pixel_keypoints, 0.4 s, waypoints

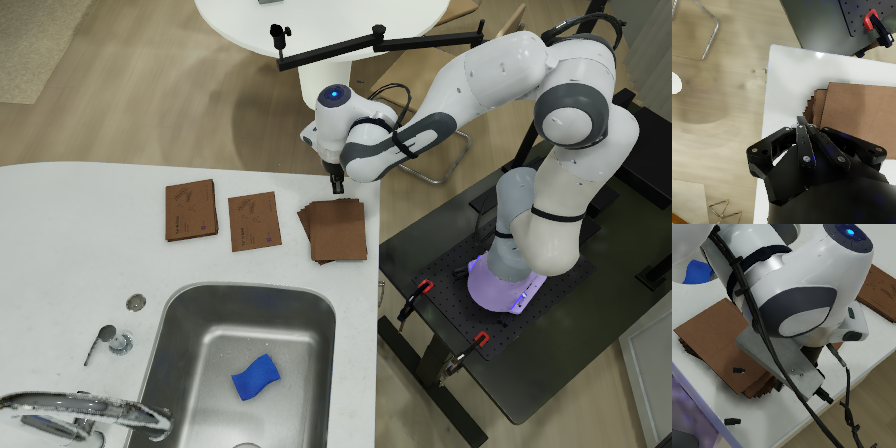R 3 -93 1258, 2 49 87, 9 87 -49, 1. Camera 1039, 1 -55 -84

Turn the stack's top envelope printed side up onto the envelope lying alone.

R502433473502467476502477475
